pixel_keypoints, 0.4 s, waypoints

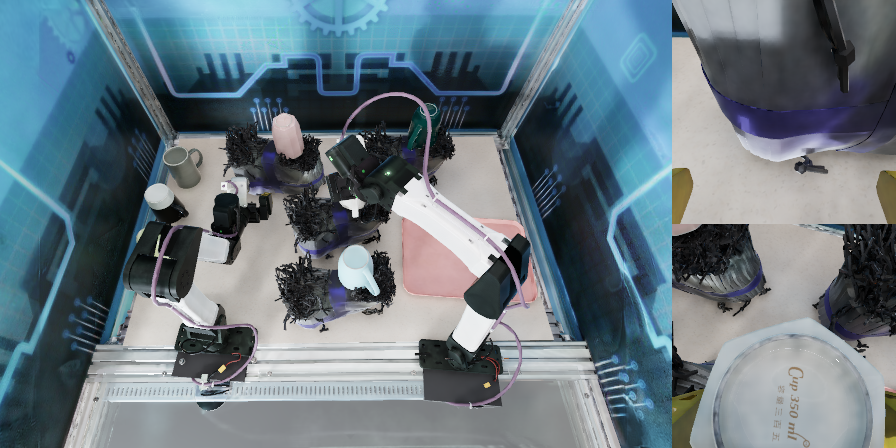R 41 -101 867, -11 -18 98, 96 -26 6, 75. L -252 -80 1063, 7 -60 80, 100 2 -8, 93. Camera 963, 0 -50 -86

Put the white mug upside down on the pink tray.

R532429449502424453539412453 L401495500
